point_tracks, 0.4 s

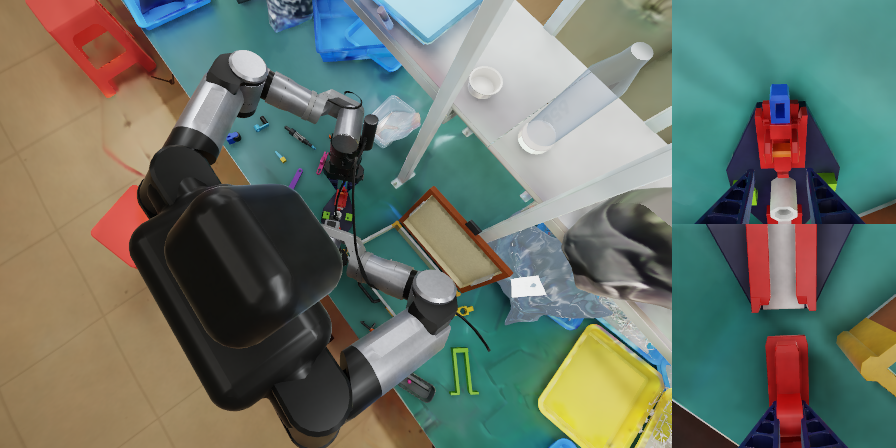R -22 111 1005, 3 10 99, 98 19 -5, 14. L 20 -117 1030, -3 42 91, 98 19 -6, 34. Camera 1044, 0 -23 -97
0: (326.7, 259.2, 0.885)
1: (323.9, 257.9, 1.006)
2: (334.3, 259.9, 1.004)
10: (344.2, 166.9, 0.921)
11: (350.4, 189.8, 1.029)
12: (334.2, 186.8, 1.031)

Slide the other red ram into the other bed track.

0: (325.7, 257.9, 0.887)
1: (325.2, 256.5, 1.007)
2: (331.3, 257.7, 1.006)
10: (344.2, 167.0, 0.921)
11: (350.2, 189.9, 1.029)
12: (334.3, 186.9, 1.031)
